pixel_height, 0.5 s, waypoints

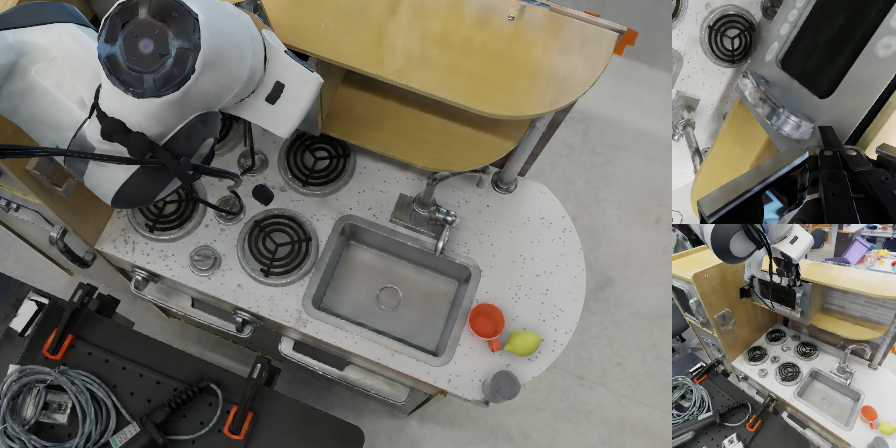R -67 674 436, 14 85 50, -20 -47 86, 0. Camera 1081, 0 94 34, 100 0 0

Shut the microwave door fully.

R282062402499501500500
